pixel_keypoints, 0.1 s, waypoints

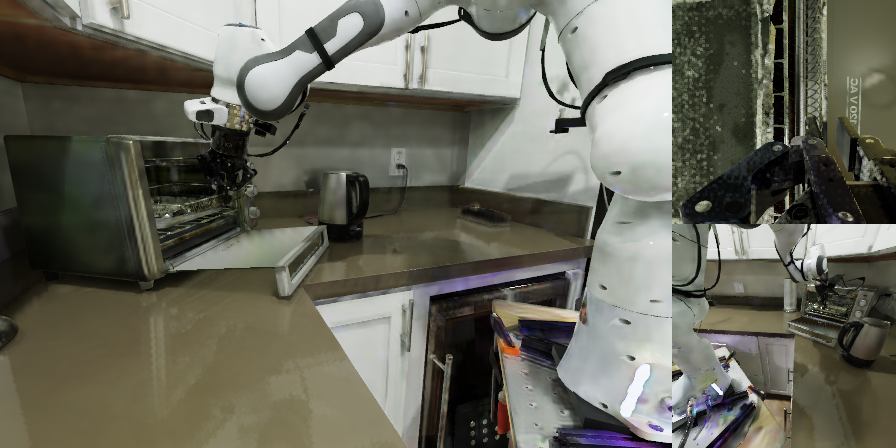R -256 -61 743, -26 84 47, 93 35 -10, 18. Camera 264, 1 -97 -23

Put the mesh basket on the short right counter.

R394385496381457495397464495
